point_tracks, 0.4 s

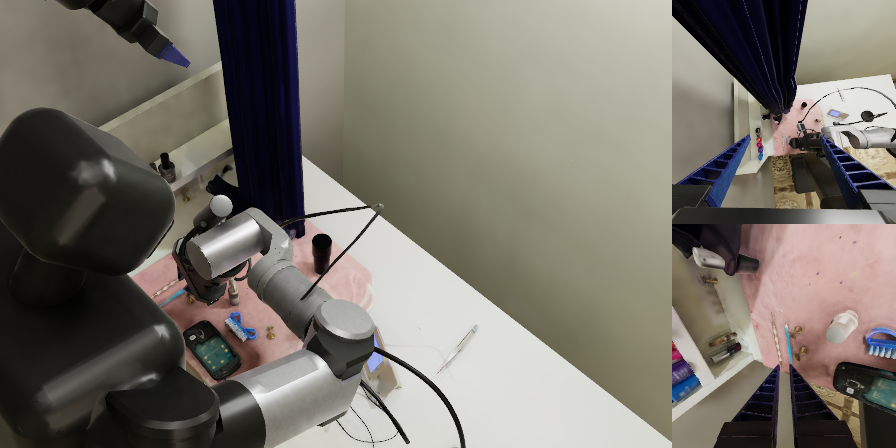R -273 106 1410, -37 24 90, 49 87 -3, 16. L -235 -253 1080, 47 25 84, 59 63 -51, 103. Camera 1208, 0 -64 -77
0: (199.4, 270.1, 1.303)
1: (180.3, 273.7, 1.411)
2: (189.8, 291.0, 1.410)
10: (103.8, -1.4, 0.979)
11: (188.5, 64.4, 1.048)
12: (146.1, 19.4, 1.112)

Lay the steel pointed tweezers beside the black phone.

0: (217.3, 247.3, 1.281)
1: (208.6, 250.1, 1.397)
2: (214.1, 269.8, 1.392)
